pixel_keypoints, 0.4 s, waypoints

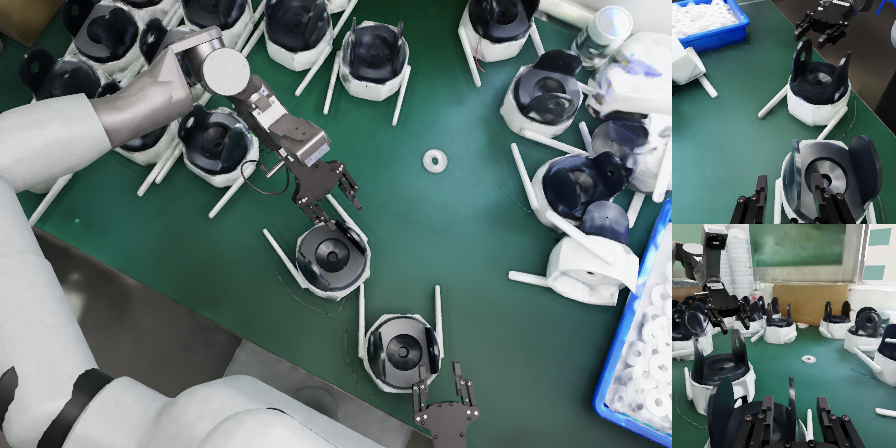R 148 211 813, -10 -97 22, 100 -10 3, 41. L 8 -17 853, 58 73 36, -74 66 -13, 42. Camera 965, 0 -21 -98

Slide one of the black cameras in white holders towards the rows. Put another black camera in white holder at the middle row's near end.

R609823523592694522606692521 L466420524508516525518504519
